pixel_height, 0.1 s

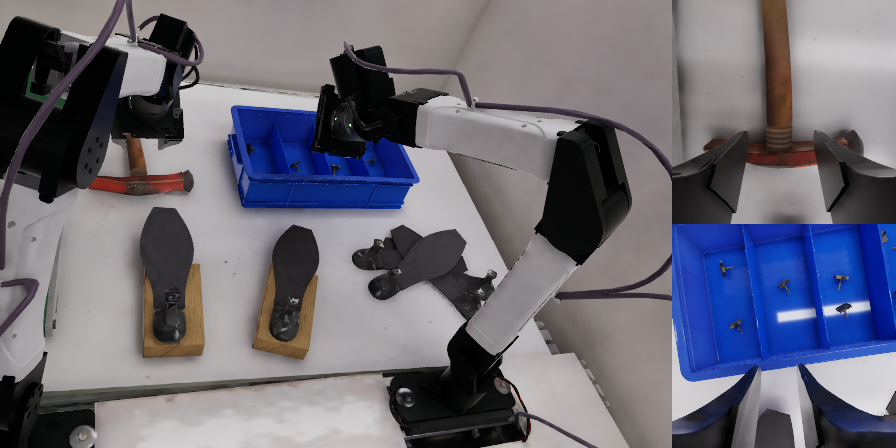R 155 555 728, -14 66 74, 99 4 15, 29. L -138 631 723, -20 80 56, 95 1 32, 52. Camera 715, 22 69 69, 95 -30 0

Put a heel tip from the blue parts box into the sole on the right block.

R330133167493497502499 L142139084500500500501
